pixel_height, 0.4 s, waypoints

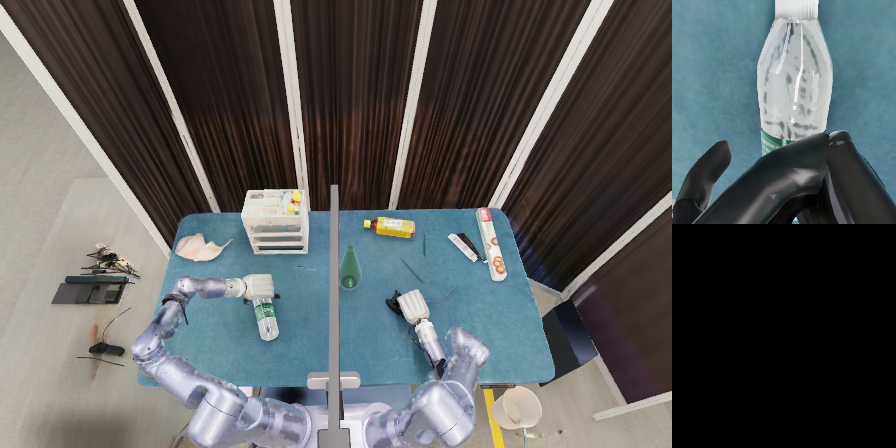R 232 1293 543, -20 93 30, -44 -36 82, 28, tips -18 92 116, -35 117 141, -30 78 86, -50 76 81, -58 75 62. L -273 1224 539, -11 98 -16, 94 16 31, 82, tips 13 76 132, 22 144 143, 26 79 86, 39 79 72, 57 73 66. Camera 1310, -1 82 57, 100 1 0

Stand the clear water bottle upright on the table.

R407305026499500500522t499498503i500508502 L262303059499501499508t500499501i500501500
